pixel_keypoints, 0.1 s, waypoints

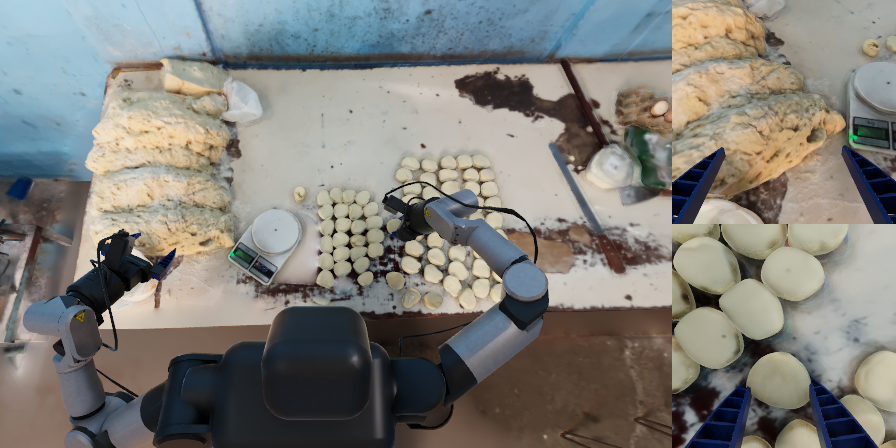R 194 10 1190, -32 14 94, 50 -81 29, 47. L -470 55 987, 29 -50 82, 92 38 -10, 102. Camera 1144, 2 -33 -95

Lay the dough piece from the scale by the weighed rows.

R581496502555522501567489504
